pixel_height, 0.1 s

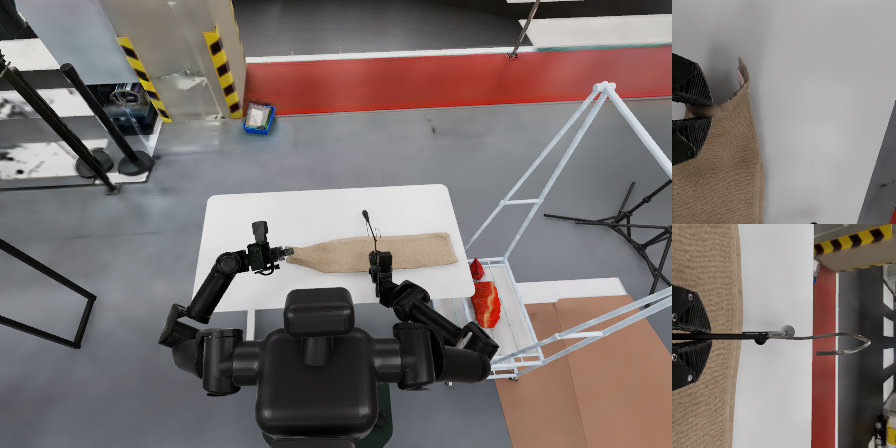R 163 1308 638, -7 49 87, 100 0 8, 5. L -191 1266 621, 31 81 49, 93 -37 2, 9. Camera 1411, 0 86 51, 100 0 0

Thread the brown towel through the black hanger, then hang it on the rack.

R375255095516500502495 L288255125498500503491
